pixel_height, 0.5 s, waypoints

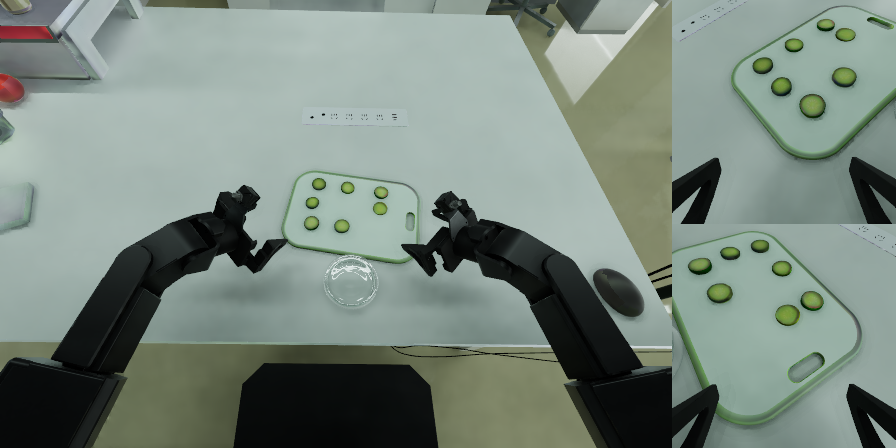R 182 522 282, -54 62 57, 68 -7 73, 99. L -128 515 289, 56 60 57, 66 9 -74, 99. Base. Camera 577, 2 87 49, 100 -2 0

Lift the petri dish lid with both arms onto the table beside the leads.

R387260057495436505501 L304258057493563499500 B500500500
